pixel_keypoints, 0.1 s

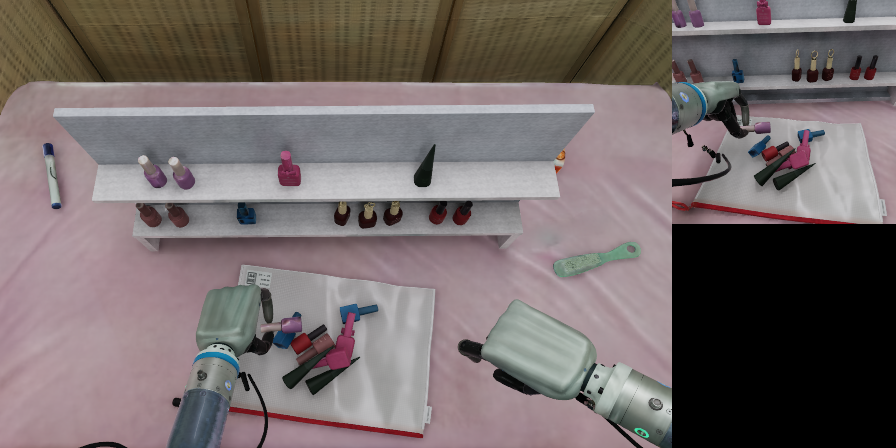R 195 182 633, -38 63 68, -80 -59 9, 23, tips -27 96 111, -47 121 133, -43 80 86, -55 81 70, -70 83 57. L -102 160 770, 54 32 78, -8 -90 42, 12, tips 4 96 113, 22 113 137, 25 80 89, 38 82 73, 54 83 61. Camera 857, 0 -36 -93

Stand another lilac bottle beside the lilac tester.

R715642500667729499636694500t500500499i500500500 L388605487436615496435635506t500500500
